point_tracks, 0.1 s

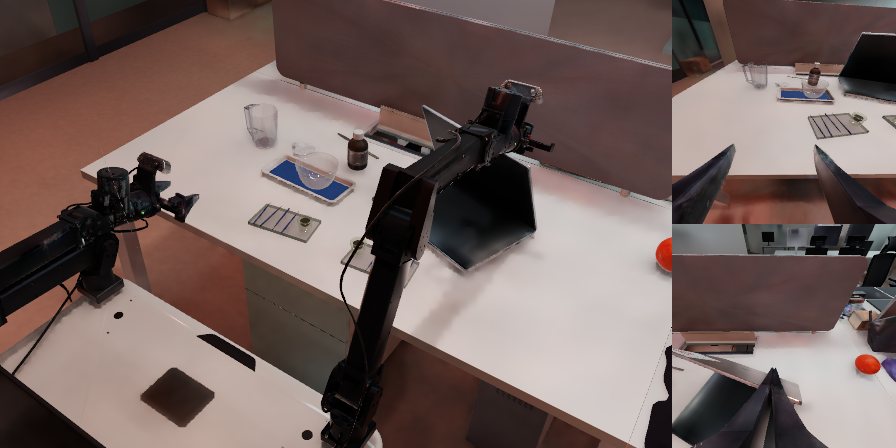R 366 -181 1262, 54 -20 82, 82 37 -44, 0. L -344 -72 1402, 57 -30 77, 81 35 -47, 88. Camera 940, 0 -78 -63
0: (500.5, 138.3, 1.164)
1: (515.3, 131.4, 1.267)
2: (524.8, 134.4, 1.258)
10: (136.1, 206.5, 1.310)
11: (197.5, 199.3, 1.377)
12: (163.4, 183.6, 1.427)

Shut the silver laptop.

0: (513.2, 131.2, 1.180)
1: (525.5, 130.1, 1.286)
2: (535.0, 133.2, 1.277)
10: (136.1, 206.5, 1.310)
11: (197.5, 199.4, 1.377)
12: (163.4, 183.6, 1.427)
